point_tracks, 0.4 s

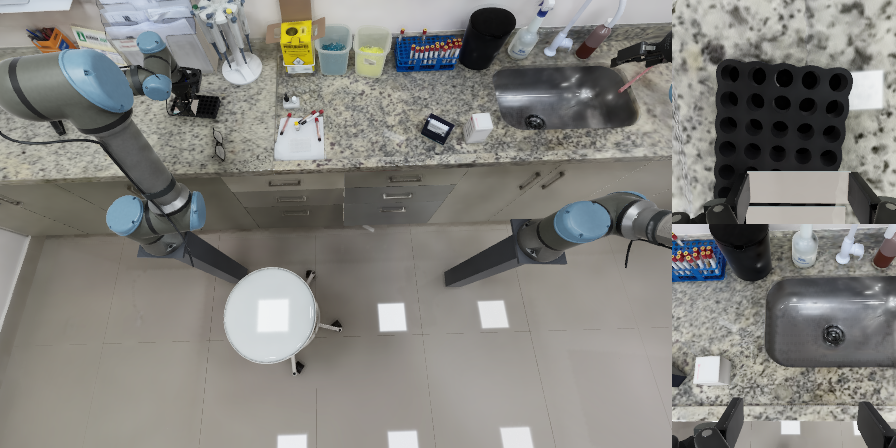R 763 -418 809, 0 -16 99, 100 0 0, 87. L -566 -467 1241, 1 29 96, -2 96 -29, 75. Camera 1039, -1 -32 -95
0: (679.4, 44.7, 0.691)
1: (608.5, 63.7, 0.809)
2: (649.7, 63.6, 0.809)
10: (179.1, 85.6, 1.126)
11: (192.2, 117.3, 1.227)
12: (195.9, 97.1, 1.254)

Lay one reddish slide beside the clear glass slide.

0: (679.5, 44.7, 0.691)
1: (608.5, 63.6, 0.809)
2: (649.7, 63.6, 0.809)
10: (176.9, 82.3, 1.110)
11: (190.3, 114.5, 1.211)
12: (194.1, 94.5, 1.238)
